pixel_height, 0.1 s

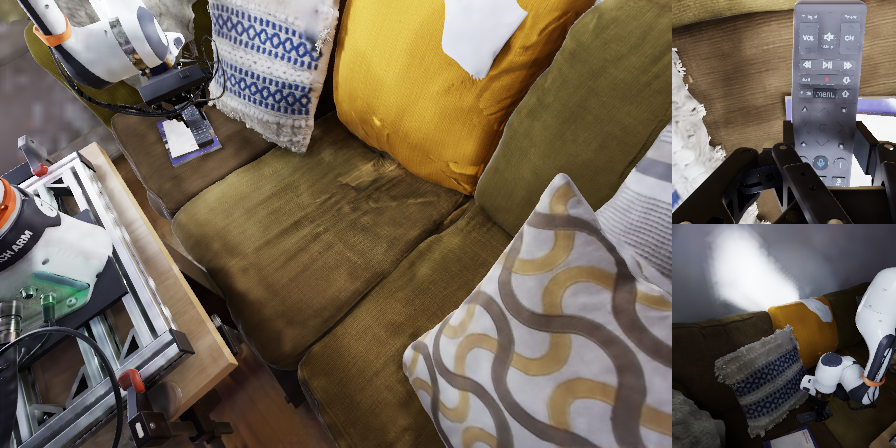R -473 601 683, -1 100 0, -88 -1 -47, 45. Camera 893, -12 87 48, 99 13 0

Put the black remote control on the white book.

R188118281499503499460
